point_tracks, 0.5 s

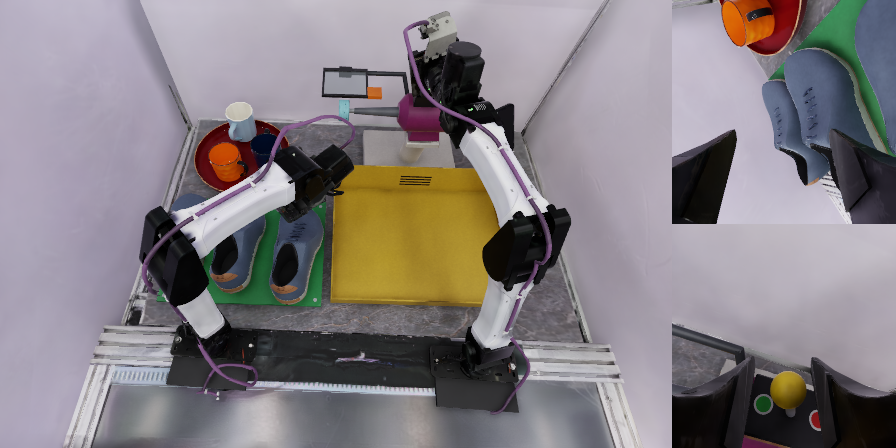R 203 -354 821, -16 -78 61, 95 -29 -12, 49. L -145 -78 825, -38 -19 91, 42 84 35, 83. Camera 903, 2 -50 -86
0: (443.3, 98.2, 0.748)
1: (410.4, 73.3, 0.825)
2: (440.3, 63.1, 0.817)
10: (285.9, 196.2, 0.716)
11: (283.4, 208.9, 0.843)
12: (261.7, 169.9, 0.807)

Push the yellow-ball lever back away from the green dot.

0: (443.3, 98.2, 0.748)
1: (419.0, 70.4, 0.822)
2: (431.6, 66.1, 0.819)
10: (285.9, 196.2, 0.716)
11: (283.4, 209.1, 0.843)
12: (261.7, 169.9, 0.807)
